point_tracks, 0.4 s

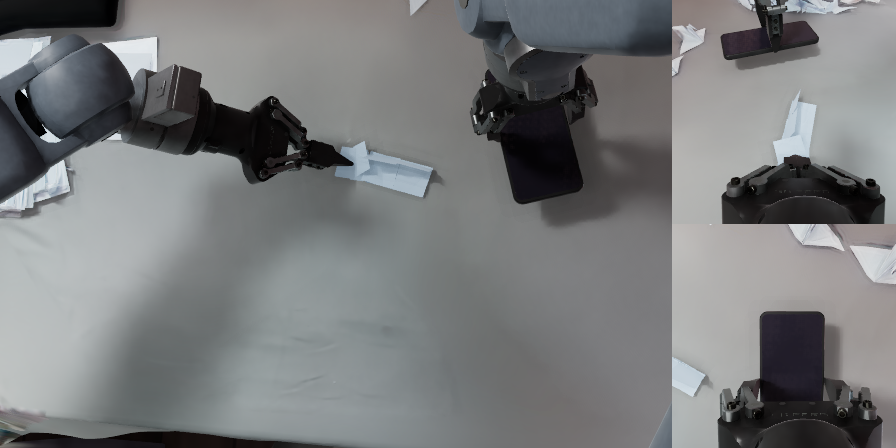R 201 -98 820, 24 22 95, 96 -23 -19, 70. L 11 -68 898, 86 19 48, -12 98 -17, 0. Camera 852, -24 -21 -95
0: (532.5, 82.8, 0.706)
1: (489.5, 139.3, 0.828)
2: (577.7, 117.4, 0.811)
10: (248.7, 136.6, 0.840)
11: (344.9, 171.5, 0.896)
12: (347.1, 154.3, 0.900)

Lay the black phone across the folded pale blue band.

0: (472.8, 89.8, 0.712)
1: (458.2, 135.8, 0.832)
2: (506.2, 130.8, 0.820)
10: (248.6, 137.8, 0.842)
11: (344.3, 172.9, 0.898)
12: (346.4, 155.7, 0.902)
